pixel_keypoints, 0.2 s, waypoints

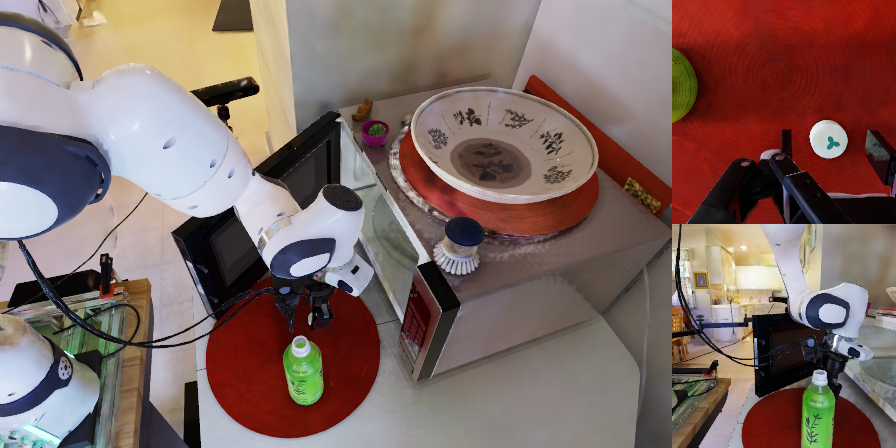R -50 193 910, -18 69 70, -24 -72 65, 59. Camera 851, 0 -67 -74

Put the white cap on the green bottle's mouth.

R487591522482660523475617517
